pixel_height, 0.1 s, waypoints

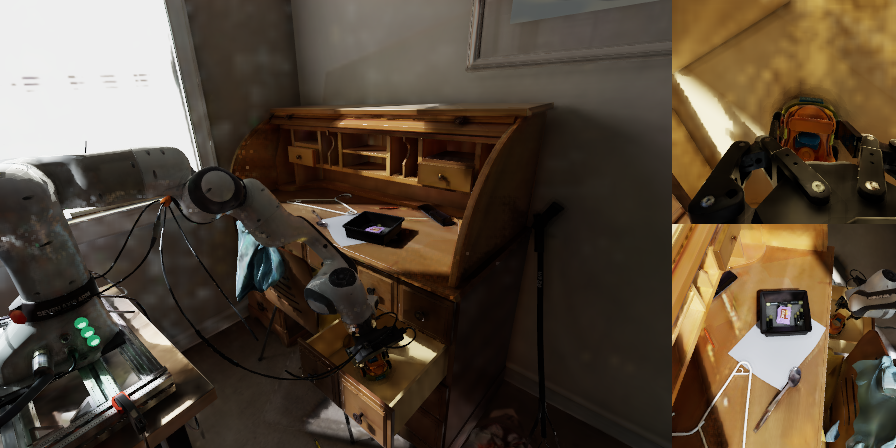R 76 763 751, 25 96 14, -90 29 -33, 65. Camera 847, -2 38 92, 100 6 0

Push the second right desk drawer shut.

R375353117500500500499
